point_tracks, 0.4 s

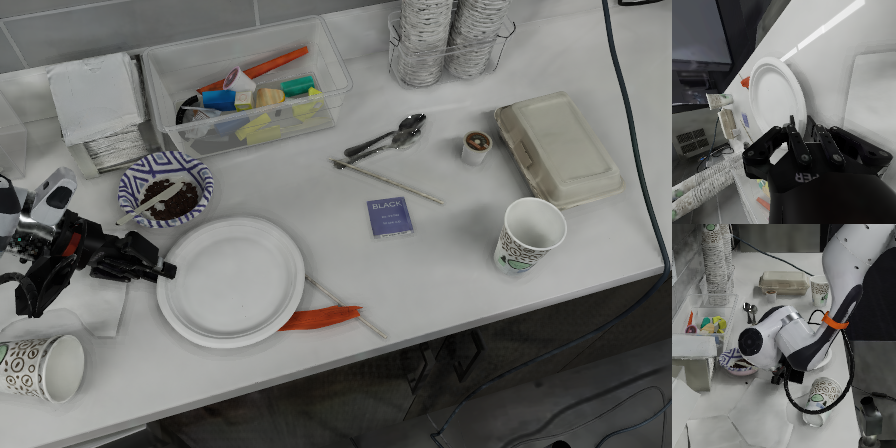R -263 75 863, 74 37 57, -68 36 64, 27. Camera 804, 2 -52 -85
0: (85.8, 245.8, 0.796)
1: (171.0, 268.7, 0.848)
2: (156.1, 278.2, 0.878)

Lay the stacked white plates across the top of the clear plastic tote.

0: (91.4, 247.3, 0.798)
1: (175.6, 270.6, 0.852)
2: (160.0, 279.8, 0.882)
